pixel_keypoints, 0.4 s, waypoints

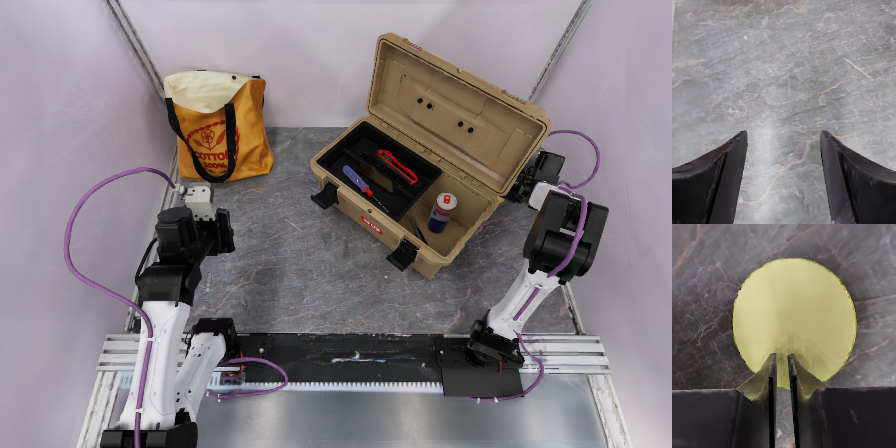R 465 -104 1079, -7 -31 95, 90 38 19, 9. L -274 15 849, 1 -47 88, 100 -1 -2, 56. Camera 954, -3 -49 -87

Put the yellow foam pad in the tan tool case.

R678473497653455498661461498 L364553500399509500364510500
